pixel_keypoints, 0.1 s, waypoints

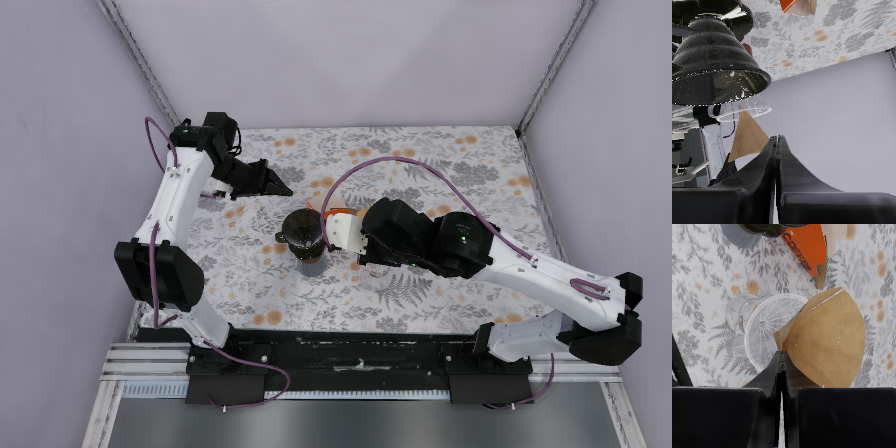R 77 38 729, -46 -3 89, 17 -98 5, 0. L -114 -70 825, 59 33 73, 17 -94 28, 0. Camera 947, -4 -50 -86

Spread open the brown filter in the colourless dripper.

R577551542538544533539530532 L408419501450448501449460501
